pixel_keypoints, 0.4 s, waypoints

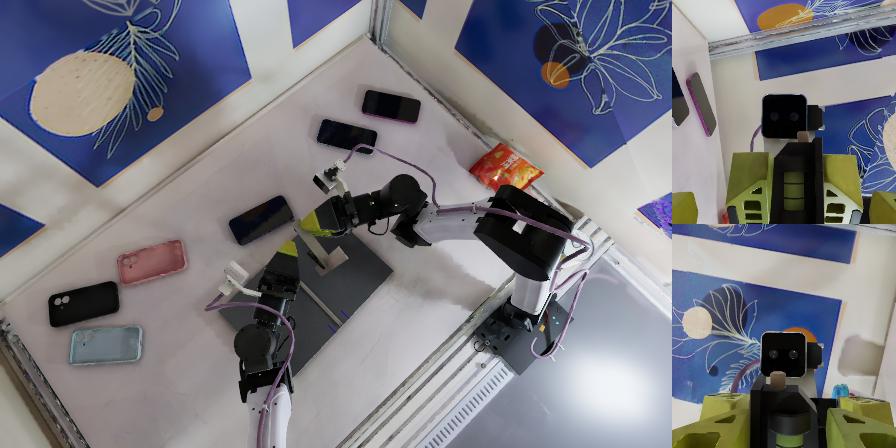R -58 5 811, -93 27 -23, -18 20 96, 26. L -88 47 801, 23 -94 25, 17 -22 -96, 66. Camera 999, 0 -29 -96

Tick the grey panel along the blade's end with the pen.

R528479500470502516469505485 L436635495457532488453543496
